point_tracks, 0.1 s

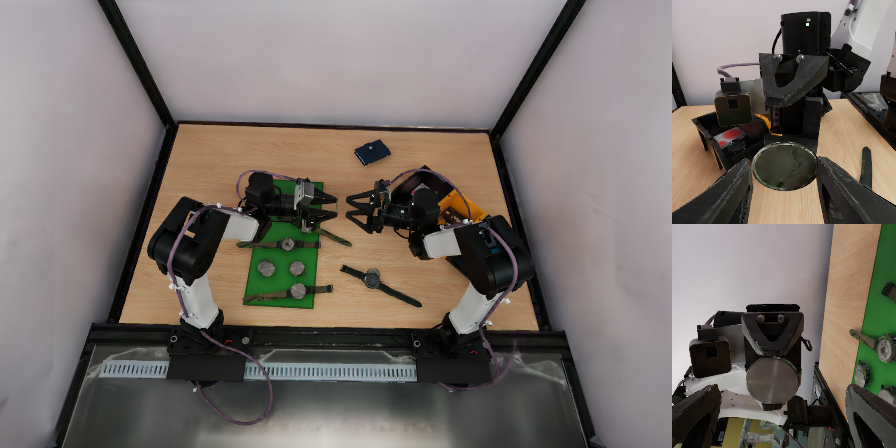R 38 -41 935, -98 -19 9, 0 45 90, 74. L -8 -42 926, 100 4 5, -2 89 -46, 38. Camera 972, 3 -50 -87
0: (397.7, 216.5, 0.925)
1: (351.6, 198.4, 0.893)
2: (350.1, 216.5, 0.978)
10: (284.7, 205.3, 0.920)
11: (332.4, 217.6, 0.912)
12: (332.9, 197.5, 0.939)

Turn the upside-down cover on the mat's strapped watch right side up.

0: (397.5, 215.9, 0.919)
1: (351.5, 197.7, 0.882)
2: (349.1, 215.1, 0.969)
10: (284.5, 203.5, 0.919)
11: (332.4, 214.4, 0.912)
12: (332.7, 195.8, 0.934)
